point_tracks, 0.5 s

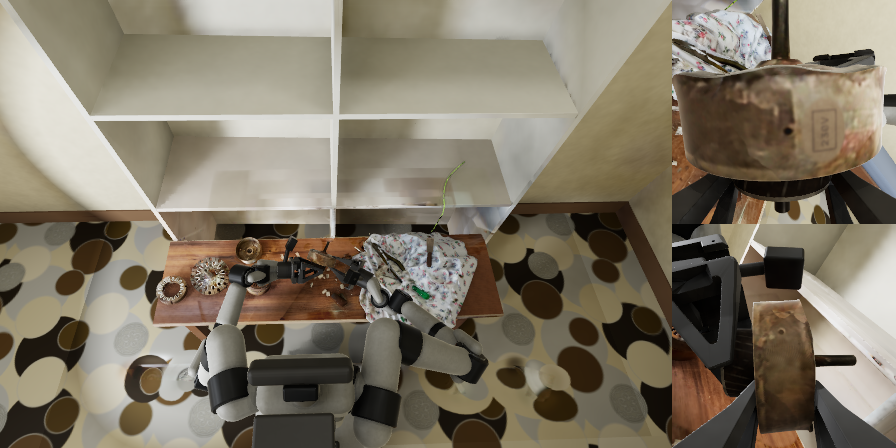R -9 126 1257, -87 -43 25, 43 -90 -5, 32. L -60 150 1273, 97 0 23, 23 15 -96, 50. Camera 1342, 1 -51 -86
0: (365.9, 279.8, 1.227)
1: (329.9, 269.7, 1.258)
2: (336.8, 255.5, 1.255)
10: (281.4, 270.1, 1.245)
11: (319.8, 272.1, 1.239)
12: (315.9, 266.5, 1.307)

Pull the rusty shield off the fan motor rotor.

0: (369.4, 272.7, 1.226)
1: (335.5, 258.5, 1.257)
2: (338.1, 253.0, 1.256)
10: (281.3, 270.2, 1.245)
11: (318.6, 270.5, 1.259)
12: (317.0, 268.1, 1.287)
